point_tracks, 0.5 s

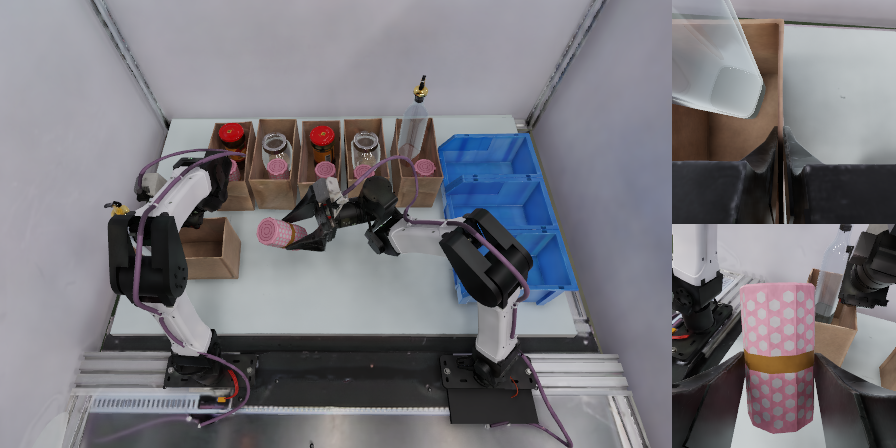R -99 19 839, -96 21 -21, -28 -88 39, 56. L -384 -2 968, -81 29 52, -3 -89 45, 3. Camera 951, -2 -51 -86
0: (343.5, 220.9, 0.864)
1: (293.2, 249.3, 0.824)
2: (284.7, 217.1, 0.854)
10: (208.5, 208.0, 0.905)
11: (177.3, 219.0, 0.973)
12: (175.8, 227.5, 0.962)

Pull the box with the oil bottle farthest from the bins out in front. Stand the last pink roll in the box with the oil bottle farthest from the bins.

0: (331.7, 218.4, 0.844)
1: (279.4, 242.5, 0.794)
2: (272.3, 213.4, 0.814)
10: (205.1, 213.8, 0.905)
11: (170.4, 225.2, 0.963)
12: (168.9, 232.5, 0.953)
